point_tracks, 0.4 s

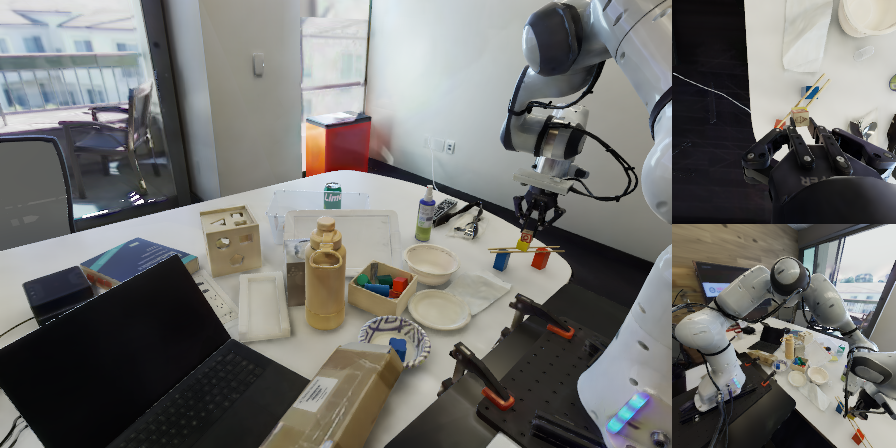R 551 20 1076, -12 92 38, -69 -35 63, 28. Camera 632, 3 -88 -47
0: (543.6, 191.0, 1.031)
1: (538.2, 234.1, 1.061)
2: (521.1, 227.9, 1.091)

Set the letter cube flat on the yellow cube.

0: (543.6, 191.0, 1.031)
1: (545.2, 236.6, 1.050)
2: (514.8, 225.6, 1.103)
